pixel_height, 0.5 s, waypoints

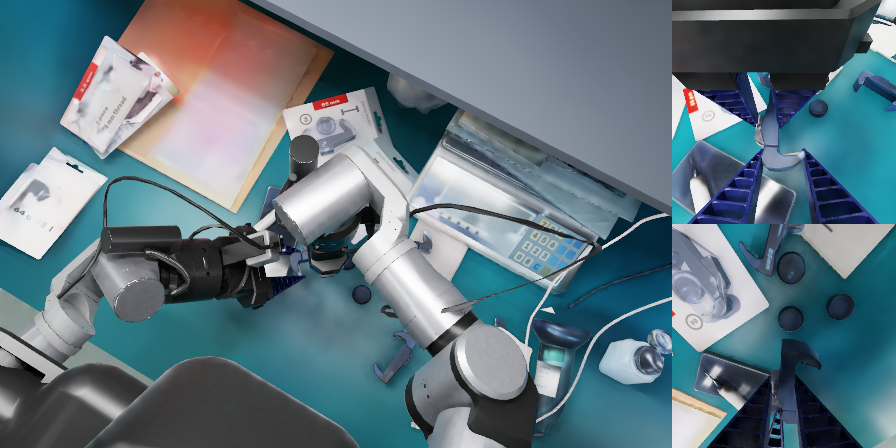R -25 1018 221, 0 100 0, 17 0 -98, 23. L -60 1020 198, 80 58 17, 20 0 -98, 39. Camera 1092, 0 97 25, 100 0 0

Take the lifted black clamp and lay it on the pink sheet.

R320249083500496500515 L298265072500500500461
